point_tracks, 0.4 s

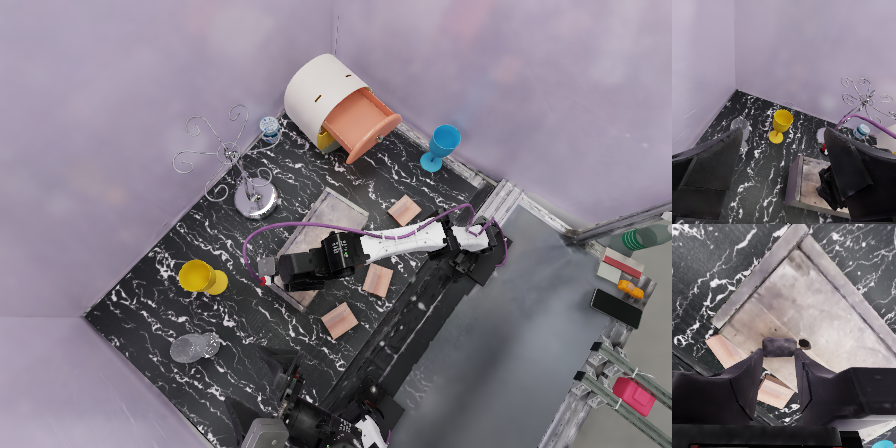R -80 137 874, -50 31 81, -15 -95 27, 36. L -146 240 528, -90 -42 9, 42 -91 0, 91. Camera 1056, 1 -28 -96
0: (327.2, 267.2, 0.777)
1: (306.4, 287.4, 0.867)
2: (303.8, 266.1, 0.882)
10: (311.6, 413.2, 0.517)
11: (258.0, 344.9, 0.528)
12: (228.1, 409.1, 0.528)

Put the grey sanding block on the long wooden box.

0: (326.0, 270.3, 0.786)
1: (305.6, 283.4, 0.882)
2: (304.6, 275.8, 0.887)
